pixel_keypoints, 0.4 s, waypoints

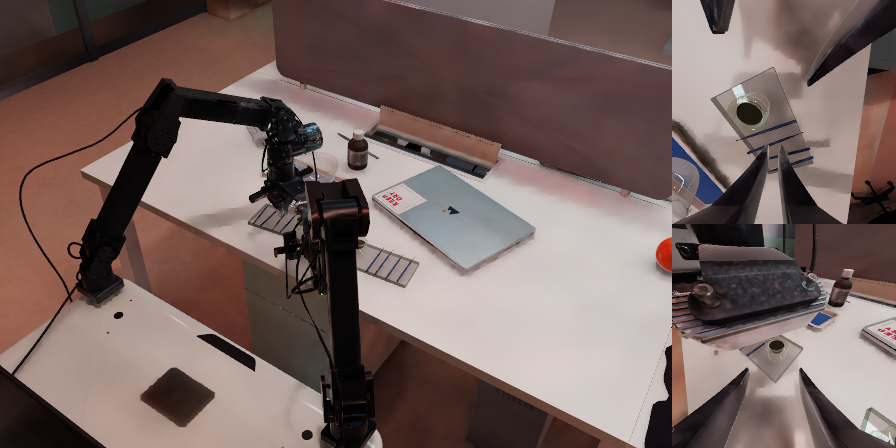R -62 16 1392, -25 -37 90, 97 -16 20, 55. L -121 -30 1453, -1 78 63, -76 41 -51, 13. Camera 940, 0 -78 -63

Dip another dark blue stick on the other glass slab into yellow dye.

R484544500453515500489507501 L443412503447485498447468508
